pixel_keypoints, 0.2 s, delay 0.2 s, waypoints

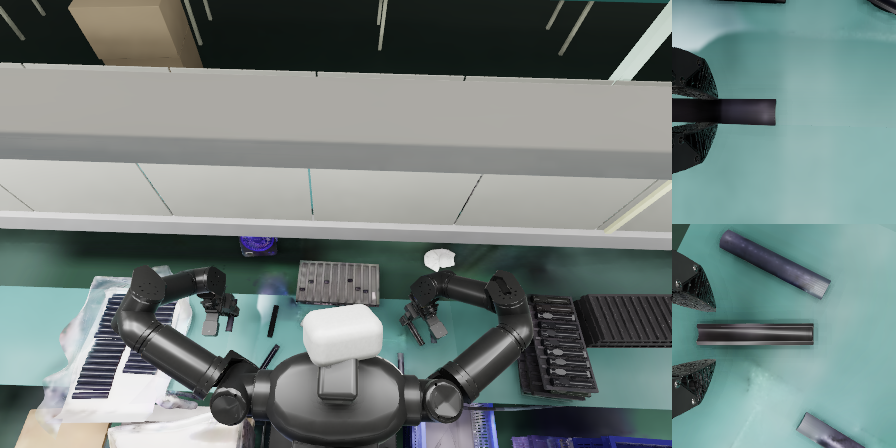R 294 380 1402, -1 52 85, -90 37 -24, 44. L -407 351 1372, -1 52 85, -100 -3 1, 20. Camera 1436, 1 -52 -85

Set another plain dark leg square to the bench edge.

R580630506581638507566650505 L389623515394638514401638514
